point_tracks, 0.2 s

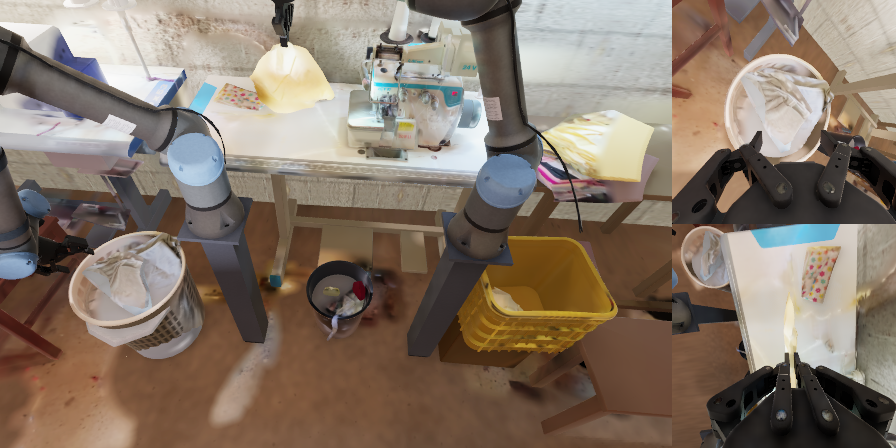R -150 -533 1047, -6 61 79, 20 -77 61, 9. L -782 115 1100, 22 32 92, 80 -60 2, 87. Camera 1512, 3 -65 -76
0: (282.4, -4.1, 0.952)
1: (283.2, 43.9, 1.038)
2: (286.1, 39.3, 1.056)
10: (43.3, 251.5, 0.990)
11: (95.4, 250.9, 1.102)
12: (67.0, 271.9, 1.099)

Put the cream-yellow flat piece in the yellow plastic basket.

0: (289.6, 2.2, 0.918)
1: (290.0, 50.4, 1.007)
2: (292.4, 47.1, 1.019)
